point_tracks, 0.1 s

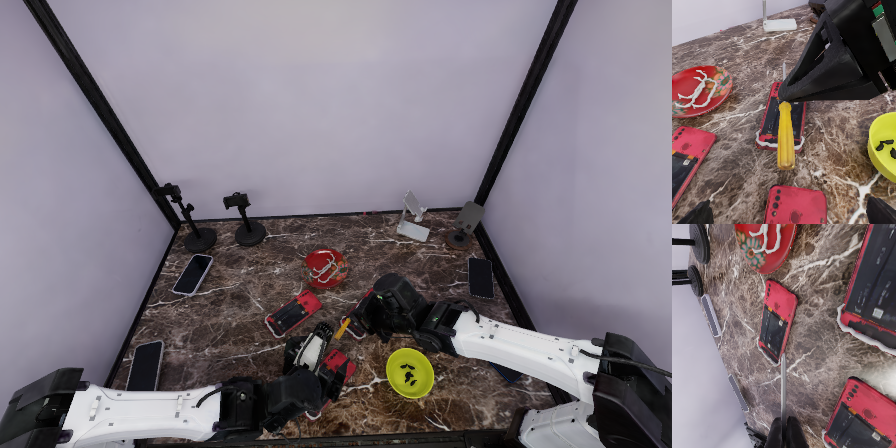R 46 220 721, -60 17 78, 58 76 28, 2. L -19 283 658, 50 -22 84, 83 39 -39, 94. Camera 826, -3 -68 -73
0: (391.8, 318.3, 0.628)
1: (352.2, 311.5, 0.718)
2: (357.2, 317.6, 0.724)
10: (294.4, 388.6, 0.558)
11: (349.5, 366.1, 0.636)
12: (307.3, 337.6, 0.680)

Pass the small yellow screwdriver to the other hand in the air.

0: (391.5, 318.5, 0.630)
1: (352.3, 311.7, 0.720)
2: (356.9, 317.3, 0.726)
10: (294.8, 388.6, 0.559)
11: (349.6, 366.7, 0.638)
12: (307.2, 337.9, 0.683)
